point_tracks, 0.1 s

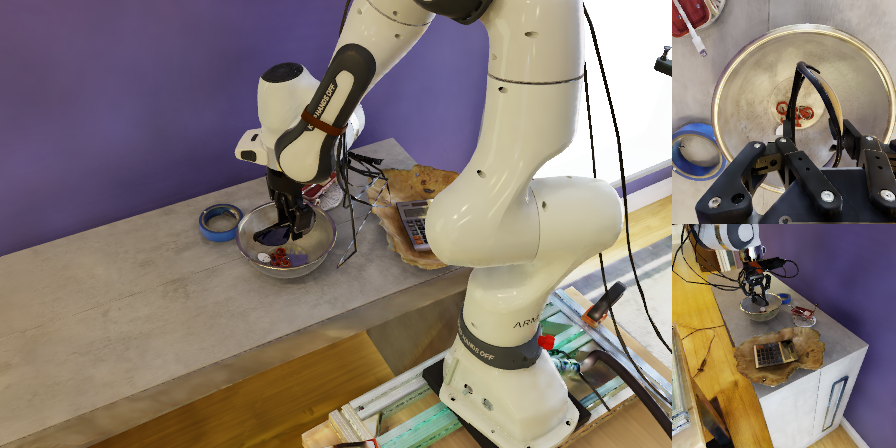R -89 4 1358, -1 73 69, 52 59 -62, 51. Camera 1032, 0 -73 -68
0: (287.8, 178.6, 1.276)
1: (281.6, 215.6, 1.380)
2: (298.9, 237.2, 1.336)

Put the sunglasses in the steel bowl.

0: (286.7, 197.9, 1.308)
1: (285.6, 239.0, 1.399)
2: (292.7, 248.3, 1.380)
